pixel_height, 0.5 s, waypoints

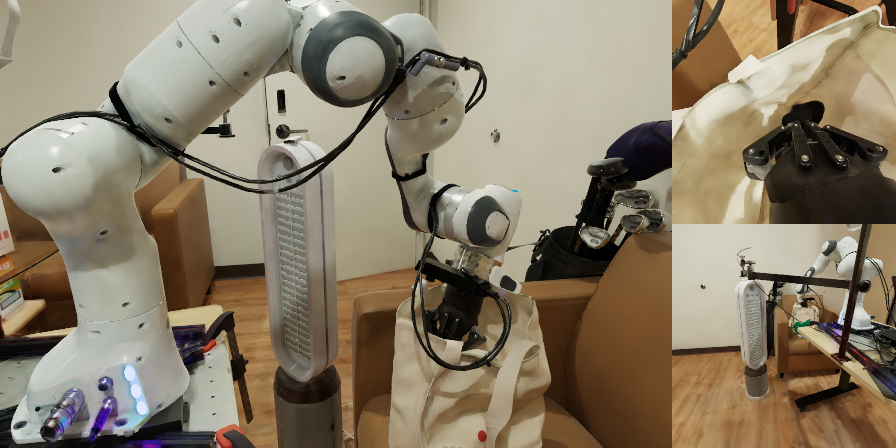R 176 511 751, -40 87 -29, -63 -3 78, 10. Camera 507, -1 29 96, 100 3 0

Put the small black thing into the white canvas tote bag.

R439363000500500500535
